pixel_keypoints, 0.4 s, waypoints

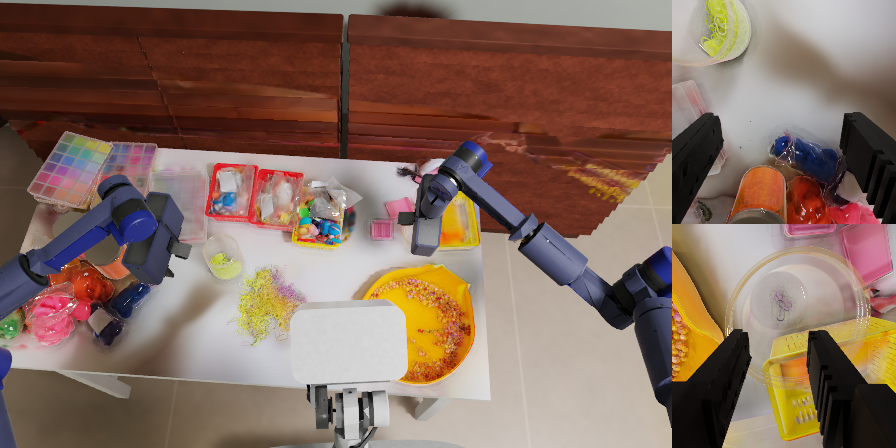R 188 12 1201, 1 26 96, 14 -95 26, 23. L -331 74 1095, 4 45 89, -18 88 -44, 50. Camera 1216, 0 -44 -90

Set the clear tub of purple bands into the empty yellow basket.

R592506475584537480586504478 L318517500333580499343530501
